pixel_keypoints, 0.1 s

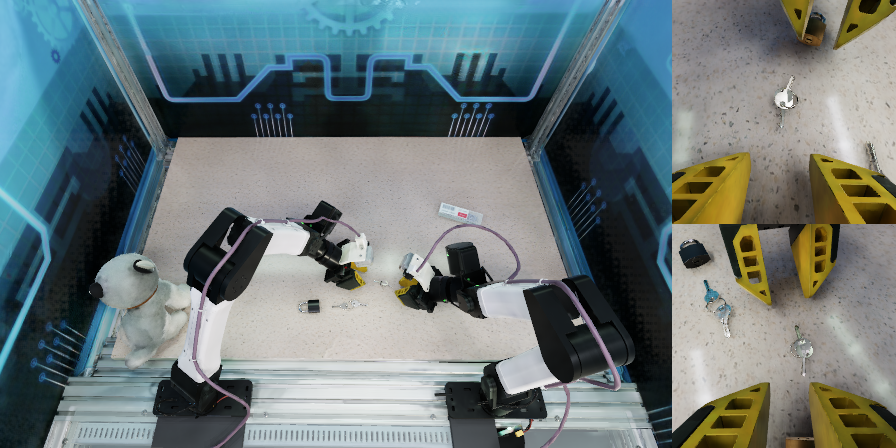R 157 156 979, -71 9 69, 43 -73 54, 21. L 64 130 1019, 74 51 45, -15 77 -62, 36. Camera 938, -1 -55 -83

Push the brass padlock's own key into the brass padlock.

R608589500561594504566576499 L495540480532589473535555475
